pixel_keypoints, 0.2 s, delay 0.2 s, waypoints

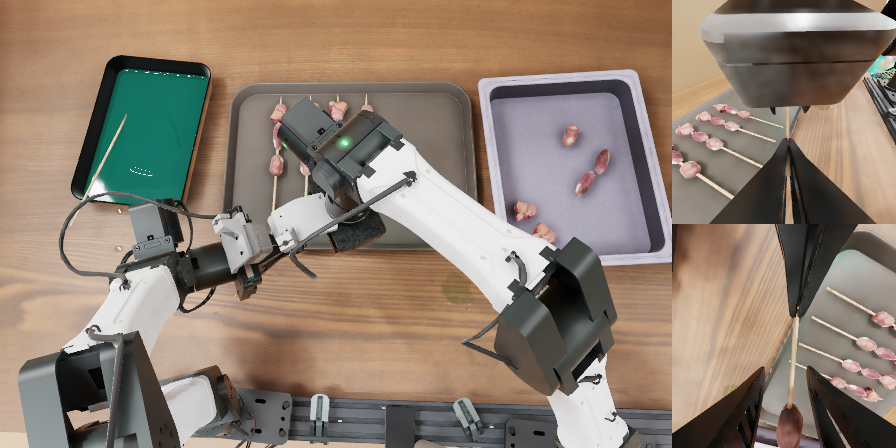R 7 8 799, -9 36 93, -41 -86 29, 43. L -61 29 799, 91 -24 33, 34 89 -31, 3. Camera 880, -4 -30 -95

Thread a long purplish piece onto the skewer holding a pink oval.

R526442506530521508513458509 L372564505456540514452523512
